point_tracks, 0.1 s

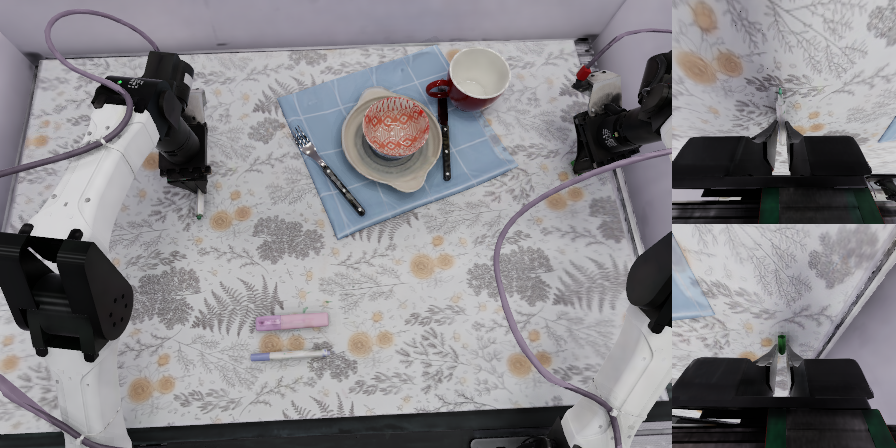R 448 -110 799, -13 2 99, 94 -33 12, 11. L -243 -70 774, -1 19 98, 100 -7 2, 11. Camera 746, 0 -32 -95
0: (633.9, 151.9, 0.680)
1: (573.8, 166.5, 0.797)
2: (588.6, 161.2, 0.801)
10: (174.8, 161.8, 0.657)
11: (207.8, 183.9, 0.775)
12: (190.1, 185.1, 0.774)

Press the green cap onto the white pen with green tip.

0: (639.4, 154.1, 0.633)
1: (574.8, 162.2, 0.749)
2: (584.1, 156.7, 0.752)
10: (163.2, 176.4, 0.599)
11: (207.6, 198.9, 0.714)
12: (196.0, 199.2, 0.717)
